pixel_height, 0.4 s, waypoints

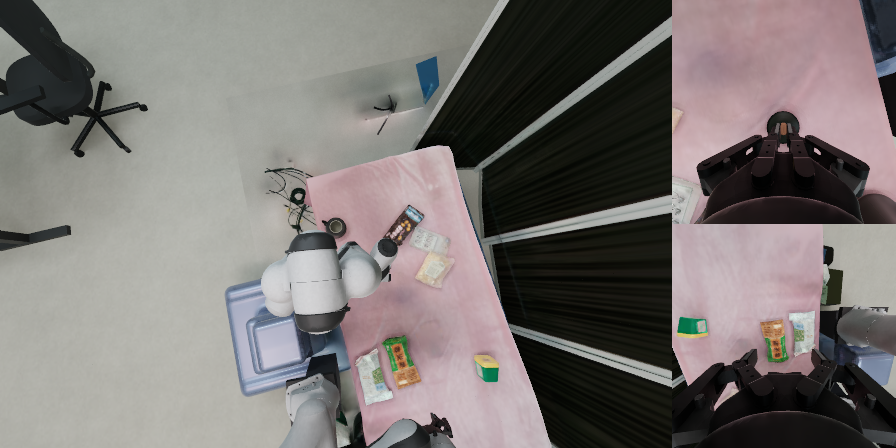R 261 959 -452, -2 100 0, -99 -2 -17, 85. L 170 1231 25, -1 98 -19, -100 0 6, 10. Camera 1273, 0 98 18, 100 0 0

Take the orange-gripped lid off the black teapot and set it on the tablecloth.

L374269043499500500535
